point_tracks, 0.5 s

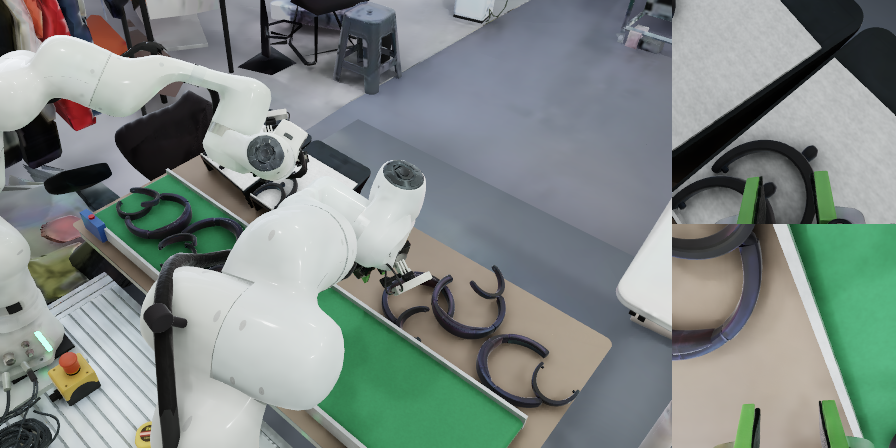R 76 101 1248, -9 53 84, -87 36 -32, 30. L -128 -141 1466, 2 -3 100, 97 -25 -2, 25. Camera 1051, 0 -74 -67
0: (381.5, 243.3, 1.147)
1: (382.7, 267.6, 1.256)
2: (362.2, 277.0, 1.240)
10: (278.2, 162.9, 1.346)
11: (292.5, 164.2, 1.465)
12: (274.9, 168.9, 1.466)

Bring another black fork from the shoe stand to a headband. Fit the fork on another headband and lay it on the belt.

0: (441.6, 252.5, 1.145)
1: (445.8, 273.5, 1.254)
2: (421.5, 269.3, 1.258)
10: (284.5, 169.3, 1.353)
11: (297.0, 166.0, 1.472)
12: (279.6, 172.3, 1.473)
